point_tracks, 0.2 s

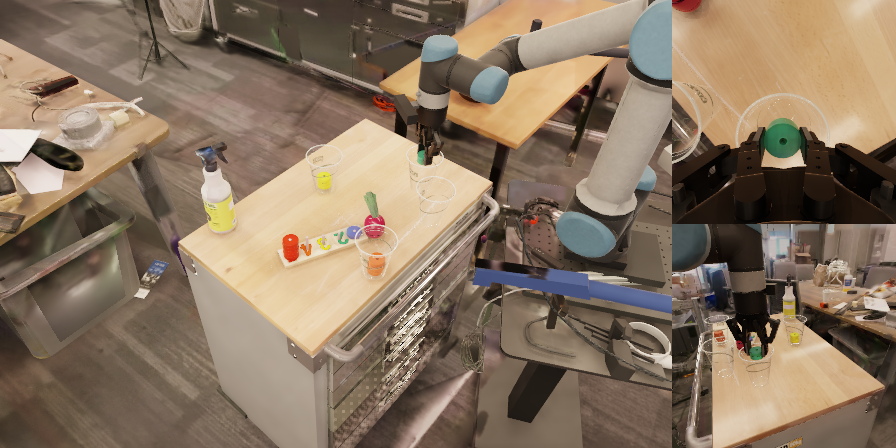R 225 -177 1373, 0 70 71, -25 -69 68, 34. Camera 964, 0 -70 -71
0: (430.7, 113.6, 1.288)
1: (429.0, 160.3, 1.355)
2: (421.3, 147.6, 1.392)

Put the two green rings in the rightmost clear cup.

0: (430.4, 114.1, 1.290)
1: (428.2, 159.8, 1.359)
2: (421.5, 148.9, 1.391)
